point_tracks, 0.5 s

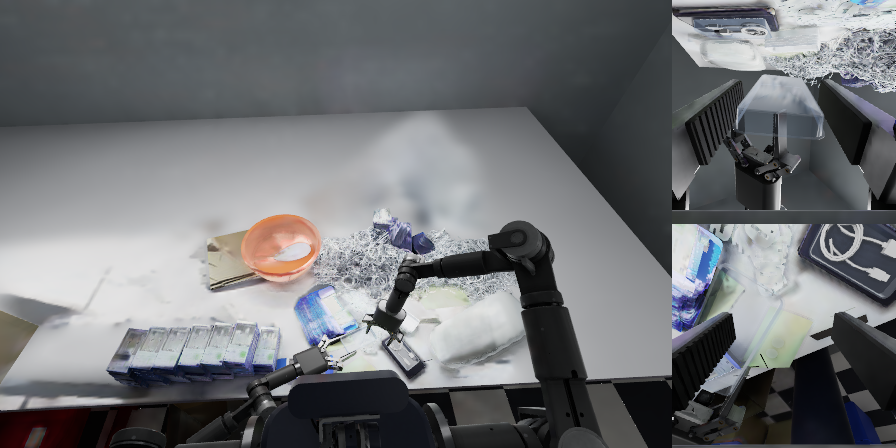R 144 391 1179, -14 68 72, 87 43 -25, 73. L 44 419 1187, 85 -22 49, -50 -63 59, 58. Camera 1280, -1 -67 -74
0: (386.4, 320.9, 1.093)
1: (366.0, 330.8, 1.190)
2: (390.2, 344.6, 1.167)
10: (318.6, 359.2, 1.129)
11: (343.1, 335.8, 1.210)
12: (354.8, 354.7, 1.164)

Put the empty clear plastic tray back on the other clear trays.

0: (377.0, 319.9, 1.091)
1: (358.8, 325.8, 1.199)
2: (376.2, 348.1, 1.154)
10: (318.6, 359.2, 1.129)
11: (344.2, 337.7, 1.206)
12: (353.6, 352.8, 1.169)
